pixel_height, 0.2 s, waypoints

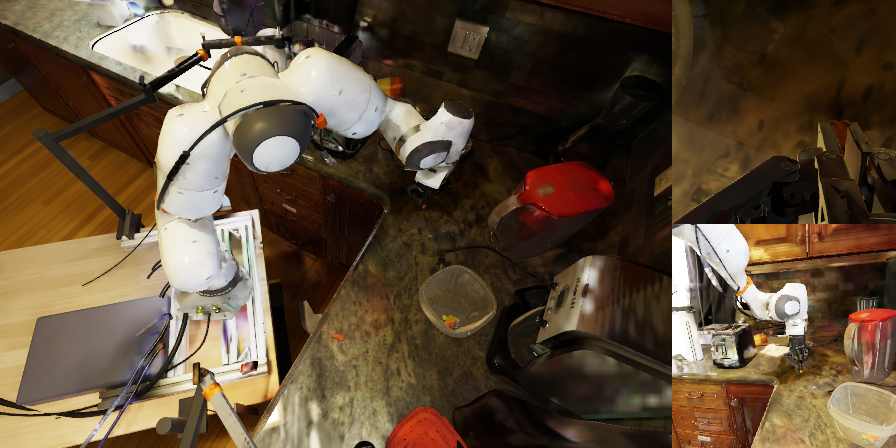R 264 826 582, 0 100 0, 97 0 25, 11. Camera 1067, 0 85 52, 100 0 0

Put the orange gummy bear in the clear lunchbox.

R428185327500493499489
